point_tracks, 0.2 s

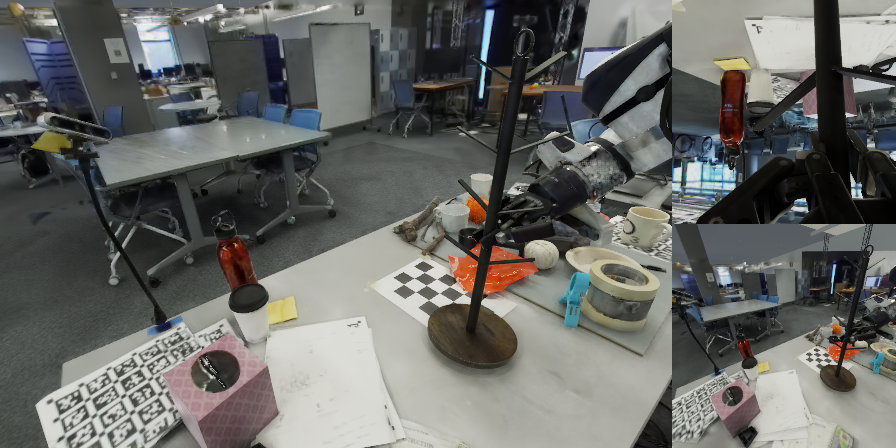R 260 25 576, -82 56 14, 13 42 -90, 20. Camera 542, -6 -89 -46
0: (546.3, 199.3, 0.559)
1: (478.2, 232.9, 0.594)
2: (490.5, 243.5, 0.558)

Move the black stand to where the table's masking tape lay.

0: (554.8, 196.7, 0.504)
1: (481.9, 236.4, 0.531)
2: (488.7, 242.5, 0.514)
